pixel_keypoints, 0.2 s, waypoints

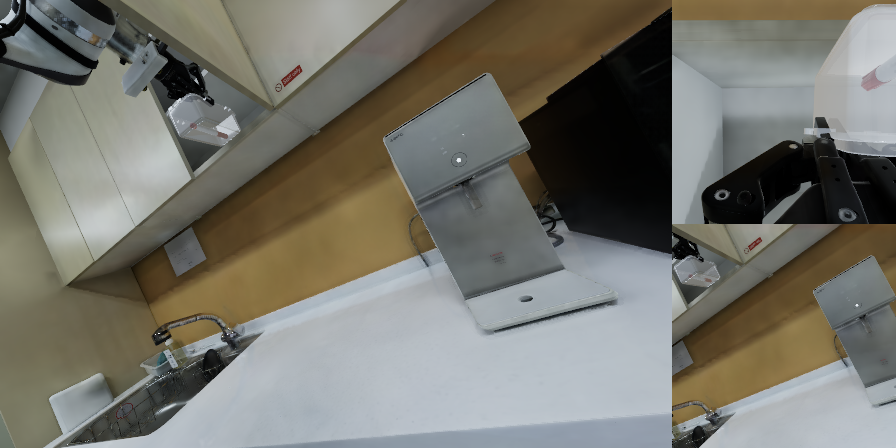R -382 -370 644, 46 23 86, -85 38 35, 6. Camera 274, -45 -89 3

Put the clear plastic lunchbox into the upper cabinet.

R354286610394321602390326596
